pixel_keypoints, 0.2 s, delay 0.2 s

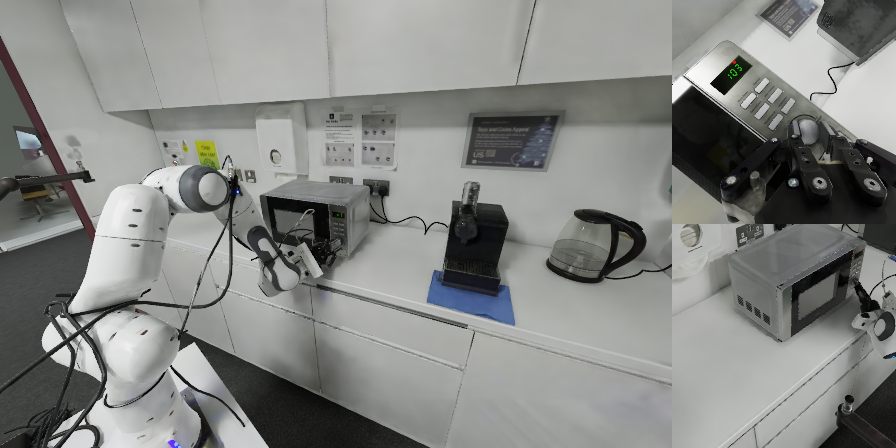R 5 83 1048, 78 -46 42, 51 86 -1, 28. Camera 594, -4 -91 -41

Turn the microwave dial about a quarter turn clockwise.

R476545500500525499501532504
